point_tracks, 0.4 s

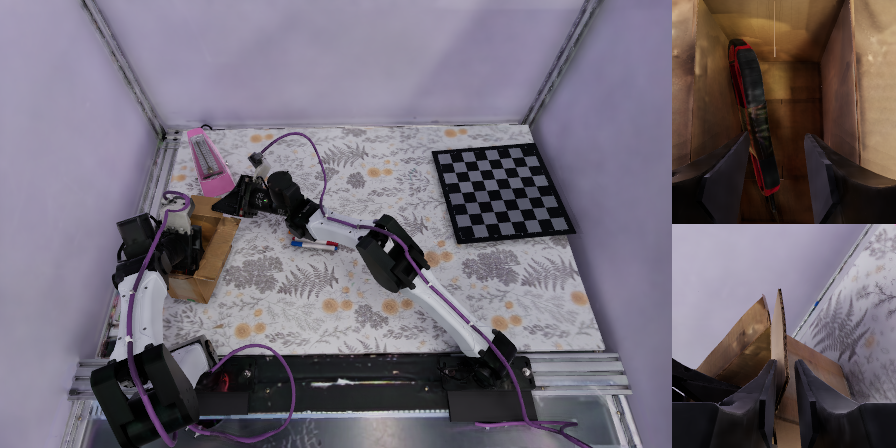R -290 -46 1002, -96 -20 18, 18 1 98, 15. L -339 63 953, 13 -26 96, 98 15 -10, 40. Camera 958, -1 -51 -86
0: (263.9, 215.1, 0.981)
1: (215.5, 205.2, 0.985)
2: (222.1, 206.0, 1.019)
10: (164.6, 269.6, 0.839)
11: (204.2, 252.7, 0.950)
12: (179.9, 248.6, 0.956)

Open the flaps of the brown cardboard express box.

0: (263.7, 214.3, 0.976)
1: (213.2, 204.4, 0.970)
2: (221.7, 205.5, 1.017)
10: (165.4, 270.2, 0.840)
11: (207.2, 254.0, 0.951)
12: (178.9, 249.8, 0.959)
